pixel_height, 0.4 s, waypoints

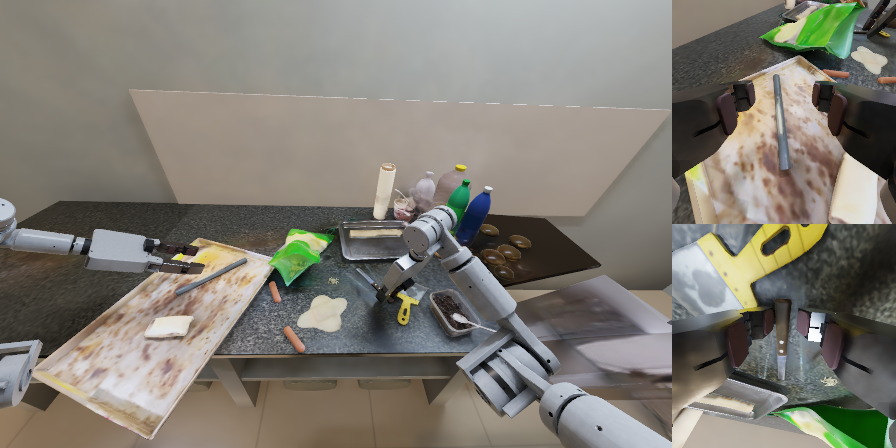R 226 753 544, -11 98 18, -84 0 -55, 44. L -494 633 603, 65 61 45, 57 0 -82, 101. Base. Camera 765, 2 60 80, 100 -4 0

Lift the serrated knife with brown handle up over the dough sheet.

R387297012499500500475 L197260131500500500501 B500500500
